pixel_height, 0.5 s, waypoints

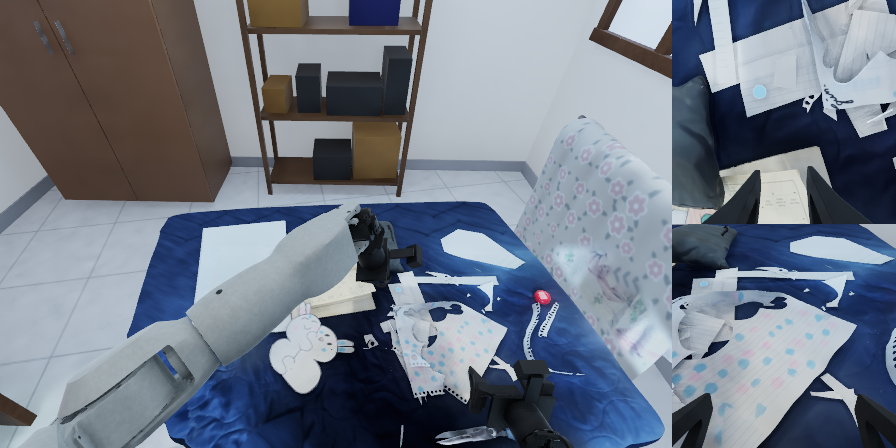R 307 638 281, -1 39 92, 100 3 -1, 89. L 107 615 492, 32 94 14, -12 19 -97, 28. Base. Camera 715, 0 67 74, 100 0 0

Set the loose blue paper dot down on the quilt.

L394274090495515516500 B500500499
